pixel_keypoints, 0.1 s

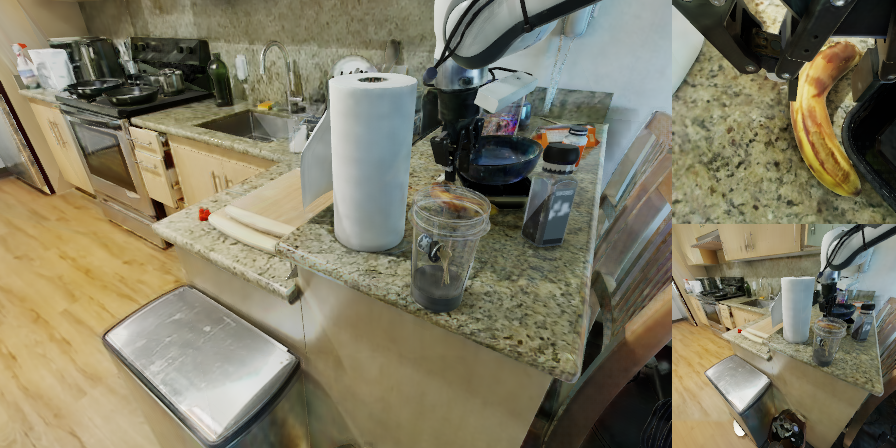R 243 -105 711, 16 83 53, 75 -45 48, 43. Camera 378, -2 -85 -52

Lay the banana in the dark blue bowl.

R615335503606432503621416502
